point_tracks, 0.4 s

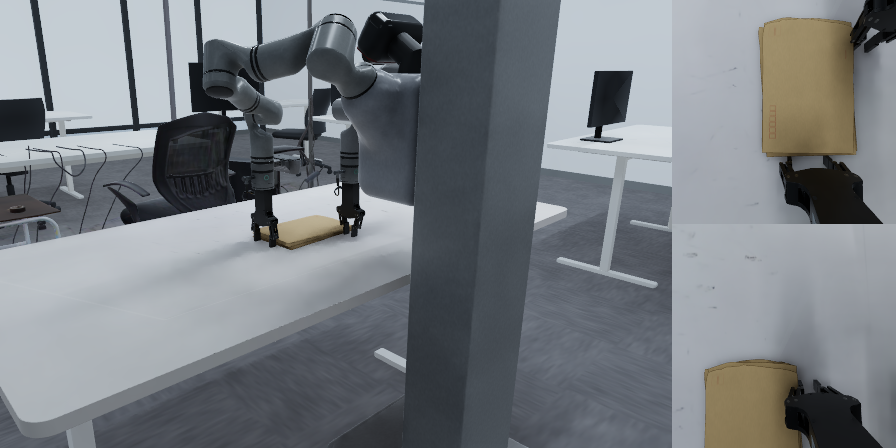R 39 17 1438, 0 96 29, 68 21 -70, 26. L -185 37 1370, -1 96 29, 68 22 -70, 63. Camera 445, 0 -96 -29
0: (350.8, 187.1, 1.403)
1: (344.5, 228.3, 1.454)
2: (356.3, 232.0, 1.422)
10: (263.2, 193.3, 1.335)
11: (274.3, 242.2, 1.341)
12: (255.6, 234.6, 1.399)

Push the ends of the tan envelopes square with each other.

0: (352.6, 186.1, 1.398)
1: (346.2, 227.5, 1.449)
2: (358.0, 231.2, 1.417)
10: (260.8, 192.6, 1.329)
11: (272.1, 241.7, 1.334)
12: (253.2, 234.1, 1.393)
